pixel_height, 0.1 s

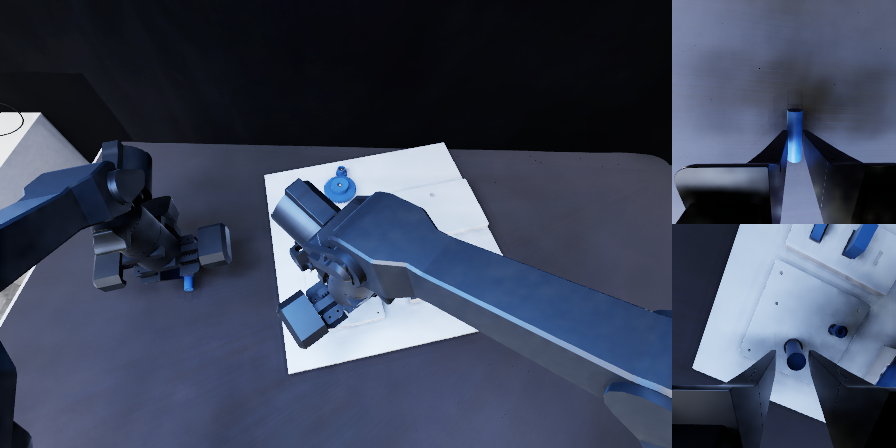R -7 485 173, -11 98 15, 81 0 59, 29. L -269 509 226, -2 100 8, 97 0 23, 11. Camera 538, -3 85 53, 100 4 0

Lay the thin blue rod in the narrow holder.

R345290085501499501501 L181268049500499500494
